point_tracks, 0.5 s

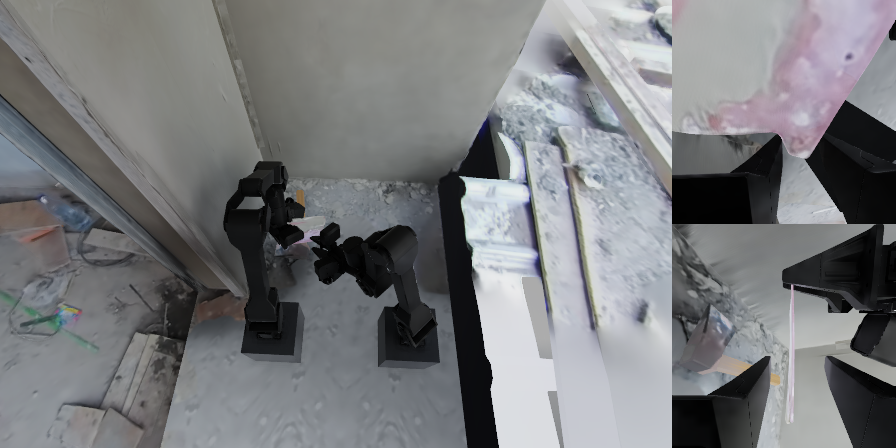R -64 60 1013, -76 -34 56, -7 -80 -59, 38. L -164 59 1025, 5 81 59, 60 45 -66, 22. Camera 1121, -1 -47 -88
0: (345.5, 260.1, 0.946)
1: (315.6, 251.4, 1.030)
2: (313.5, 236.4, 0.995)
10: (275.9, 210.6, 0.955)
11: (285.4, 246.8, 1.012)
12: (278.6, 240.1, 1.039)

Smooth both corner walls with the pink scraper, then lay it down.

0: (334.4, 255.6, 0.969)
1: (305.9, 246.6, 1.052)
2: (304.0, 231.8, 1.017)
10: (276.0, 210.6, 0.954)
11: (283.6, 245.0, 1.019)
12: (280.4, 241.8, 1.032)
